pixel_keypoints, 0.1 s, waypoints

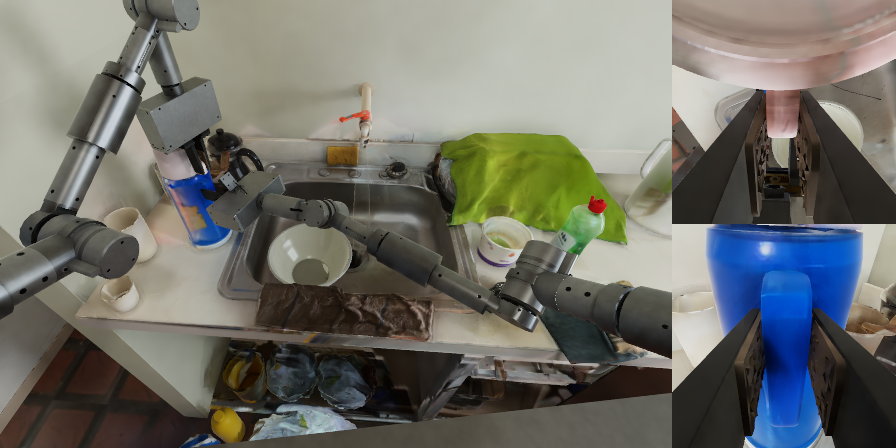R -290 -76 745, -85 -19 49, 49 -64 60, 18. L -295 -128 701, 1 70 71, 45 -64 62, 11. Base. Head -6 45. Camera 657, -1 -70 -71

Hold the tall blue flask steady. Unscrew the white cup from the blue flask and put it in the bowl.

R414463500374454508380447494 L349332503371405498365413507 B500500500 E500499
